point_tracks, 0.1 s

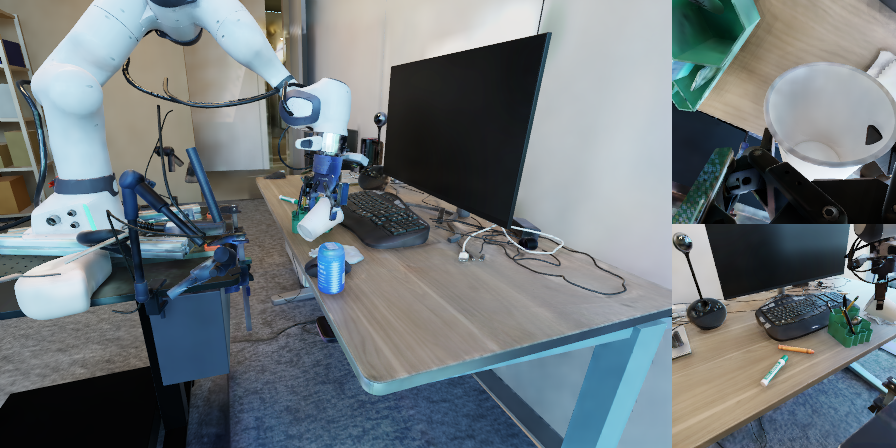R -39 -22 916, -12 97 22, 74 23 -63, 78. Camera 372, 1 -94 -34
0: (326.5, 171.7, 0.889)
1: (309.2, 212.2, 0.946)
2: (335.0, 220.1, 0.885)

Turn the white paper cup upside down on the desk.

0: (327.8, 173.7, 0.895)
1: (309.5, 213.9, 0.949)
2: (335.0, 221.8, 0.888)
